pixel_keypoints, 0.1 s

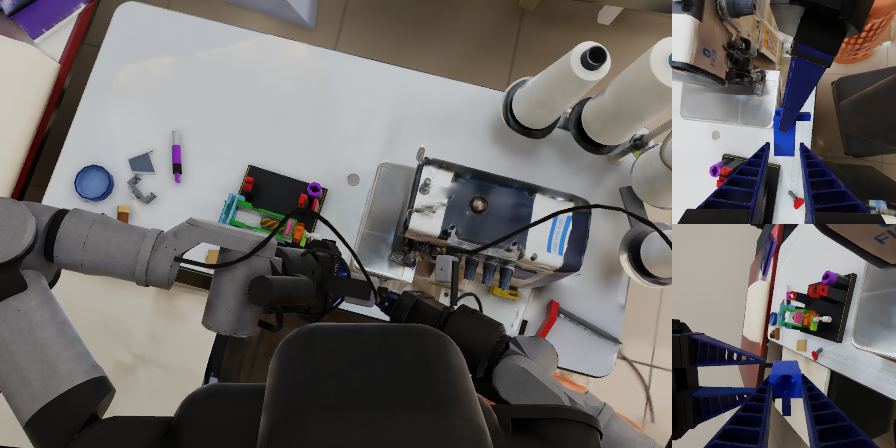R 45 99 956, -78 -45 44, 45 10 89, 29. L 12 95 937, 49 12 86, -17 98 -3, 32. Camera 1159, 0 -18 -98

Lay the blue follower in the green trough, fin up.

R588646500525589514530590487 L463583485501613486506559486
